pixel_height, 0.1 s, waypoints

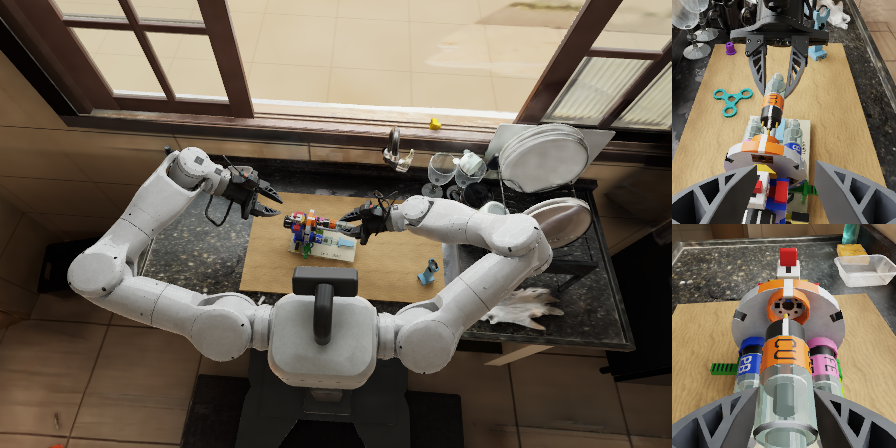R 34 1058 554, -87 48 13, 16 3 99, 29. L -156 939 554, 79 61 -5, -6 0 -100, 43. Camera 1209, 1 88 47, 100 -1 0

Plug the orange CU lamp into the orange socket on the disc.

R342227146500500500471 L278207270500500500501
